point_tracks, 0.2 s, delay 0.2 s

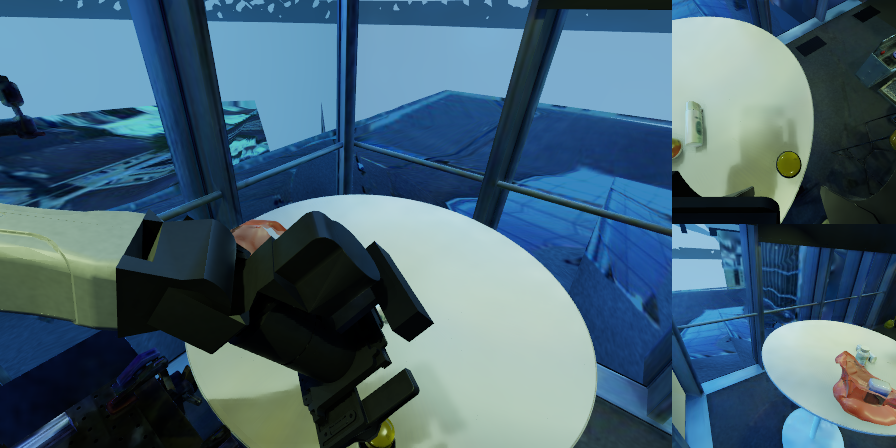R 22 198 372, 63 54 56, 26 53 -81, 74. Camera 553, 4 -84 -54
0: (277.3, 368.0, 0.305)
1: (343.5, 363.4, 0.410)
2: (369.5, 444.0, 0.334)

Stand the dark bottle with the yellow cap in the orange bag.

0: (287.1, 385.1, 0.318)
1: (344.3, 377.4, 0.426)
2: (370.8, 457.3, 0.350)
